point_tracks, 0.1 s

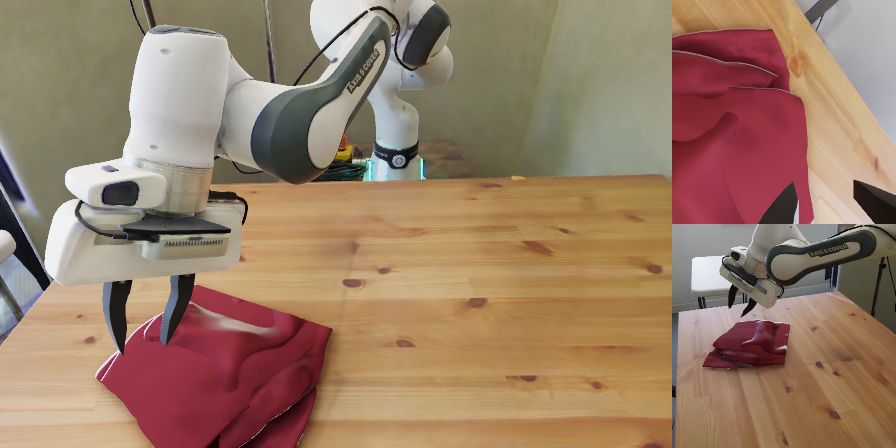R -218 129 501, -21 95 21, -66 2 -75, 48. Camera 488, -4 -82 -57
0: (157.6, 237.3, 0.476)
1: (172.4, 331.7, 0.527)
2: (112.7, 344.4, 0.475)

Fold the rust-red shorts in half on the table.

0: (182.9, 172.2, 0.492)
1: (198.6, 269.9, 0.546)
2: (135.4, 276.4, 0.487)
